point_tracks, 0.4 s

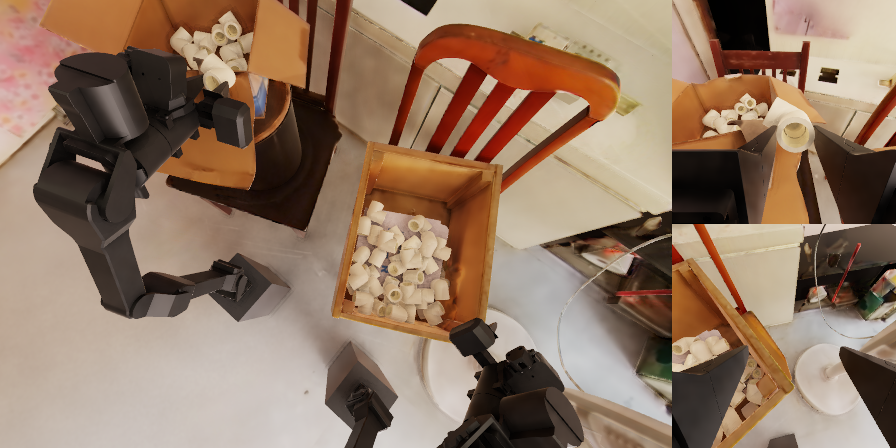R 302 216 538, 60 -30 74, 61 77 -17, 85. L -186 -208 466, 28 -75 61, 95 30 -6, 29. Camera 911, 0 -24 -97
0: (495.7, 398.7, 0.449)
1: (489.3, 323.5, 0.548)
2: (532.5, 374.8, 0.529)
10: (162.1, 129.9, 0.393)
11: (226.8, 89.4, 0.464)
12: (196.2, 80.4, 0.467)

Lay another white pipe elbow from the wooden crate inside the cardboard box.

0: (495.6, 398.5, 0.449)
1: (489.3, 323.4, 0.548)
2: (532.5, 374.8, 0.529)
10: (166.3, 84.8, 0.411)
11: (213.5, 45.0, 0.480)
12: (201.0, 41.5, 0.480)
